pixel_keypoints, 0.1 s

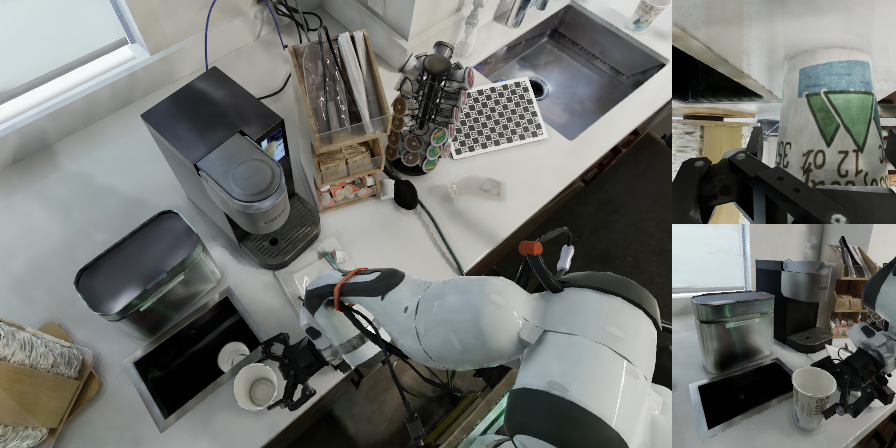R -159 344 901, -81 57 18, 46 79 -41, 84. Camera 1015, 0 -46 -89

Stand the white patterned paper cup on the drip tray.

R470701500414708501436782498
